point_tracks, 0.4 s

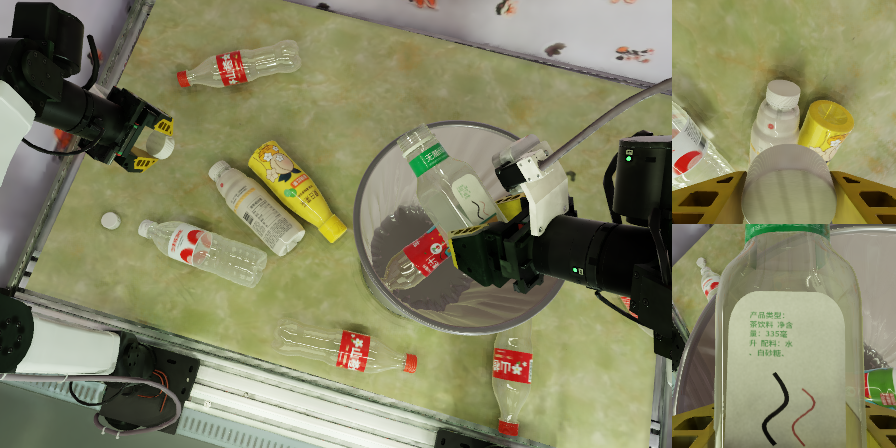R 149 4 469, -57 -17 80, 76 -48 44, 46. L -268 -121 647, 36 12 93, 54 -84 -10, 39. Camera 773, 1 -25 -97
0: (587.0, 253.0, 0.373)
1: (452.9, 243.0, 0.454)
2: (490.7, 213.6, 0.484)
10: (86.4, 115.1, 0.536)
11: (167.6, 126.6, 0.645)
12: (148.1, 160.4, 0.650)

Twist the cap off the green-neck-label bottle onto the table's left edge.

0: (578.4, 258.4, 0.379)
1: (457.6, 243.9, 0.470)
2: (484.5, 231.7, 0.491)
10: (88.4, 121.5, 0.580)
11: (150.2, 137.9, 0.697)
12: (135.5, 158.7, 0.697)
